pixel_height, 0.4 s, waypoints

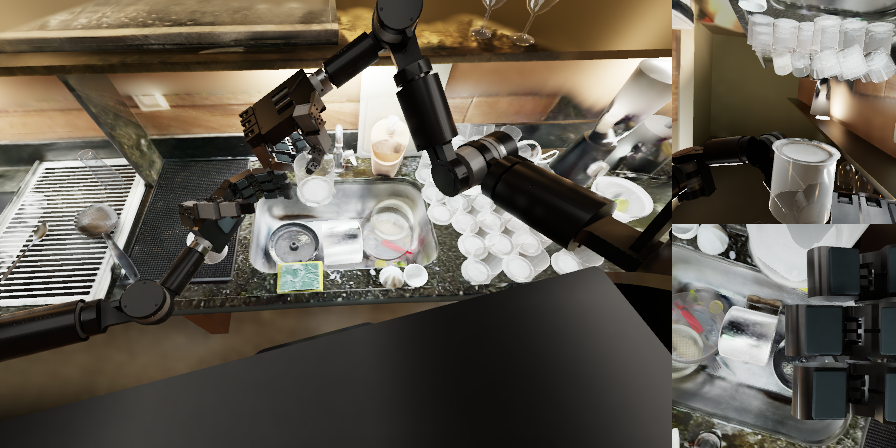R -65 458 432, 44 90 -2, 85 -42 -32, 0, tips -114 -76 121, -85 -80 107, -55 -88 105, -34 -107 99. L -161 509 387, 91 -28 -31, 42 60 68, 114, tips -110 44 143, -161 175 130, -135 196 128, -107 212 121. Base. Head -14 57. Camera 767, 0 84 54, 100 0 0

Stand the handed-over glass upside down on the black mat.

R305171309500500500500t500500500i500500500m500500500r500500500 L270204251489508472500t500500500i500500500m500500500r500500500 B500500500 E500500
